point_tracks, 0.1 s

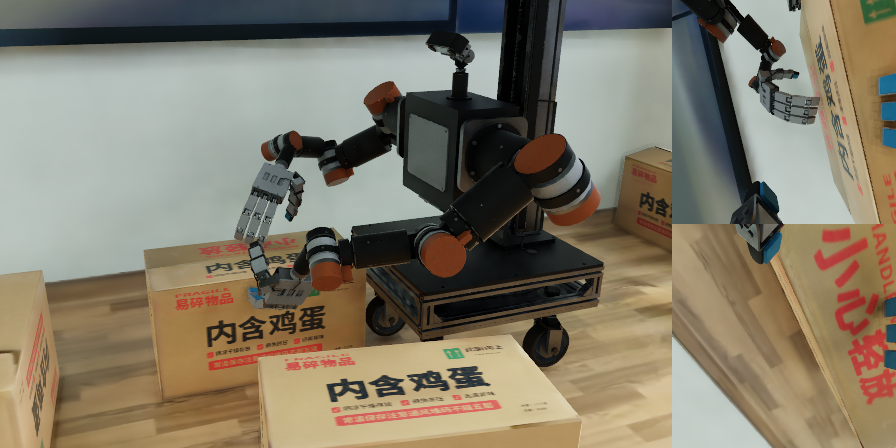R -194 -6 2129, -18 71 68, 73 -37 57, 141, tips -102 -34 150, -163 -199 128, -135 -219 124, -105 -237 123. L -194 93 1761, -25 -74 62, 14 61 78, 142, tips -104 36 147, -156 203 128, -125 219 128, -93 232 128. Camera 1111, 0 -94 -34
0: (279.5, 194.1, 2.047)
1: (254.7, 231.5, 2.083)
2: (294.5, 213.0, 2.175)
3: (-0.102, -0.034, 0.150)
4: (-0.163, -0.199, 0.128)
5: (-0.135, -0.219, 0.124)
6: (-0.105, -0.237, 0.123)
10: (270.9, 296.2, 1.686)
11: (269.3, 276.2, 1.824)
12: (255.1, 241.2, 1.698)
13: (-0.104, 0.036, 0.147)
14: (-0.156, 0.203, 0.128)
15: (-0.125, 0.219, 0.128)
16: (-0.093, 0.232, 0.128)

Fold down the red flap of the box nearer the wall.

0: (279.4, 194.4, 2.047)
1: (254.7, 231.9, 2.082)
2: (294.7, 213.3, 2.175)
3: (-0.103, -0.035, 0.149)
4: (-0.163, -0.200, 0.128)
5: (-0.135, -0.219, 0.125)
10: (270.9, 296.0, 1.686)
11: (269.4, 276.3, 1.825)
12: (255.0, 240.7, 1.697)
13: (-0.105, 0.036, 0.147)
14: (-0.155, 0.202, 0.129)
